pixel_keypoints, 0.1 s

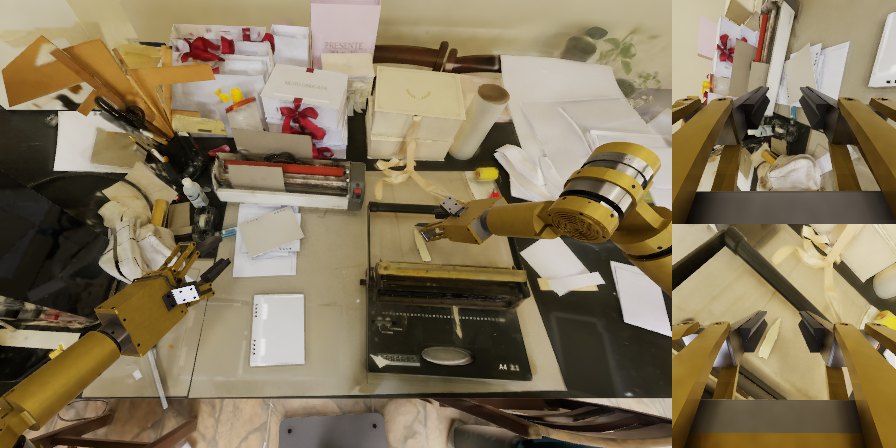R 226 -7 701, -15 -1 99, 79 -60 11, 43. L -239 58 586, 25 -41 88, 17 91 37, 40. Camera 703, 4 -48 -88

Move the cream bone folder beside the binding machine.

R614508551578519541601503545 L342595499390563501380520497
